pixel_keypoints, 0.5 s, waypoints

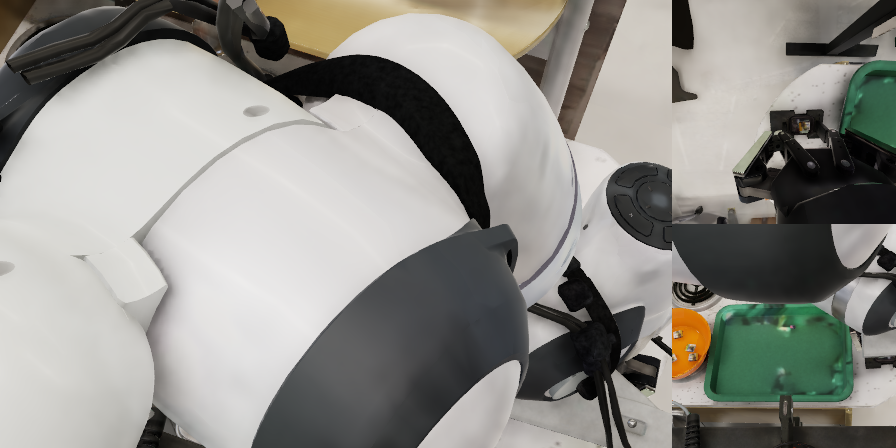R 203 151 983, 0 48 88, -95 -26 14, 54. Camera 954, 0 -48 -88

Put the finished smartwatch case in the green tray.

R744671500752760501682730499
